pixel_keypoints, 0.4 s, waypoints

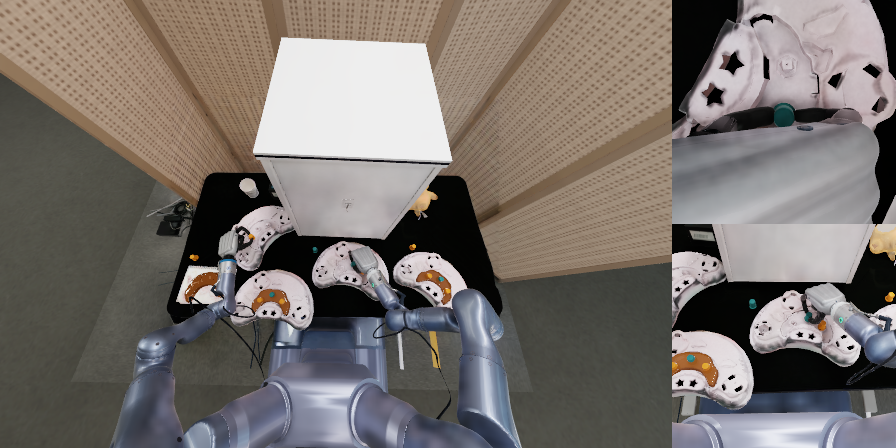R 74 172 855, -34 45 82, -32 -88 35, 16, tips 6 102 105, -7 120 136, -14 88 86, -30 82 72, -47 87 67. L -373 56 881, 59 -16 79, -53 -81 23, 16, tips -14 108 109, -3 124 138, 8 84 88, 24 83 75, 41 91 65. Camera 901, 2 -37 -93

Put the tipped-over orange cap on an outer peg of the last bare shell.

R530546499518562503517556496t500500500i500500500 L389528505416517502418522506t500500500i500500500
